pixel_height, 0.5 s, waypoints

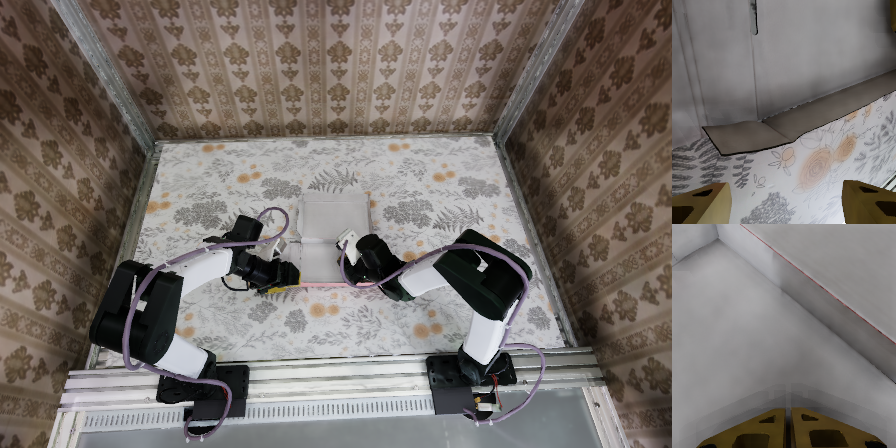R 32 920 448, -54 64 54, 70 0 71, 0. L -105 887 358, 64 77 -2, 77 -64 0, 44. Camera 935, 1 86 52, 100 -1 0

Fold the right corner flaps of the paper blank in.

R348265000492500493500 L293279040499501500501
